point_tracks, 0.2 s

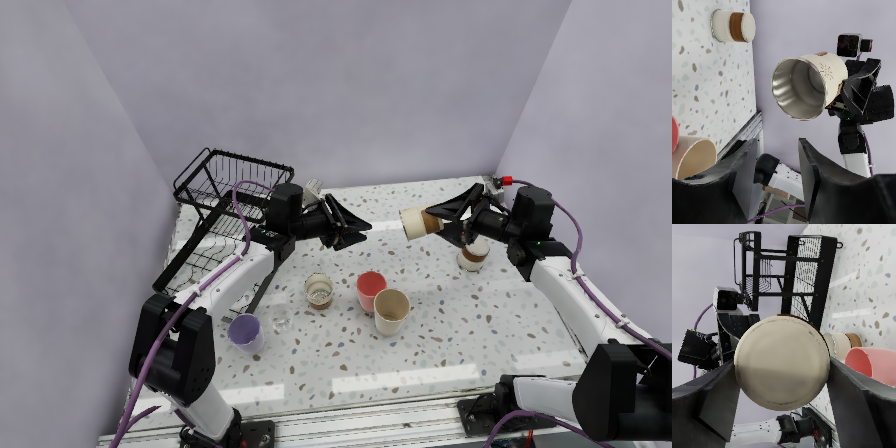R 224 -12 756, -71 -35 61, 34 59 73, 67. L 60 14 758, 87 -14 47, 28 -65 -71, 34. Camera 873, -3 -63 -78
0: (487.5, 238.5, 0.682)
1: (432.7, 206.4, 0.724)
2: (437.5, 229.8, 0.788)
10: (314.7, 238.7, 0.702)
11: (366.5, 222.4, 0.739)
12: (358.6, 237.6, 0.777)

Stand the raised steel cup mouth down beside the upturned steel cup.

0: (487.9, 242.7, 0.703)
1: (435.4, 221.0, 0.772)
2: (441.4, 231.4, 0.804)
10: (305.4, 240.7, 0.690)
11: (355.9, 229.9, 0.746)
12: (344.2, 243.8, 0.780)
